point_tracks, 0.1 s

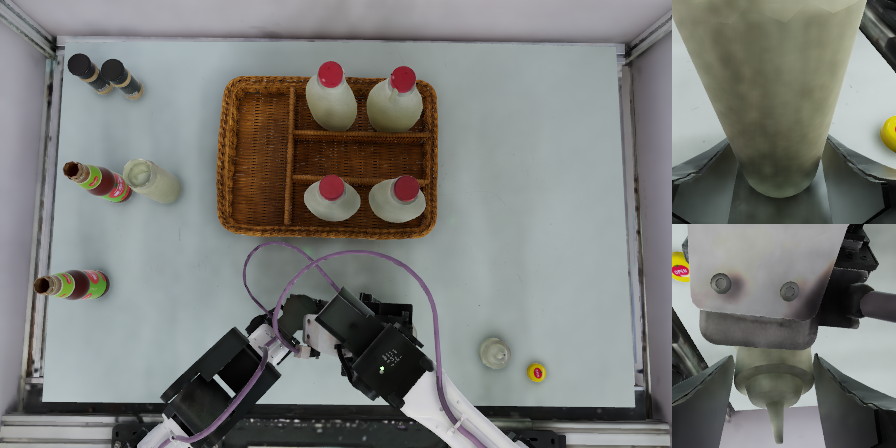R 96 178 846, 0 8 100, 5 -100 8, 56. L 102 192 968, 98 20 2, -20 98 -9, 58. Camera 1008, 0 -11 -99
0: (405.5, 346.4, 0.726)
1: (394.9, 359.0, 0.843)
2: (396.7, 310.9, 0.849)
10: (327.8, 315.6, 0.965)
11: (387.8, 349.6, 0.964)
12: (395.8, 307.4, 0.972)

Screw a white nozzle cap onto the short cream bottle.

0: (405.2, 345.5, 0.729)
1: (382.2, 355.1, 0.846)
2: (408.8, 317.1, 0.852)
10: (327.8, 315.6, 0.965)
11: (388.8, 344.7, 0.965)
12: (394.9, 312.2, 0.971)
